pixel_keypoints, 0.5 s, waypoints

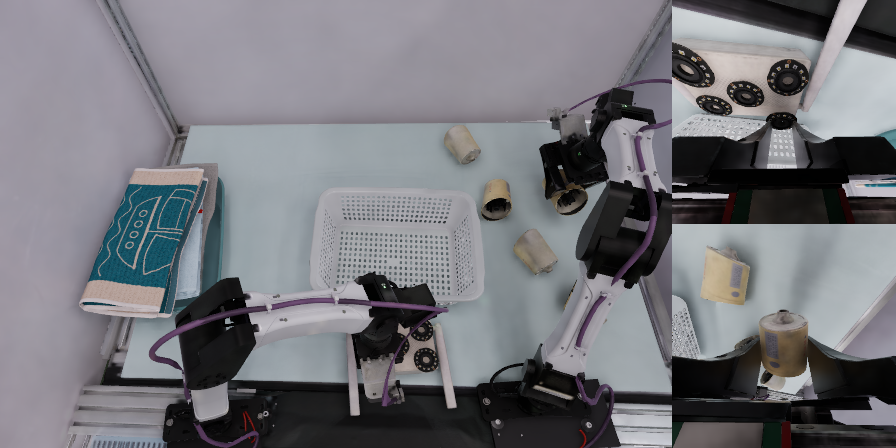R 496 -77 1015, -8 24 97, 97 -21 13, 63. L 70 209 920, 5 49 87, -99 15 -3, 33. Camera 959, -6 -53 -84

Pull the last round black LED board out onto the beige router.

R747445562710473558726467551 L536631512530664508540662507
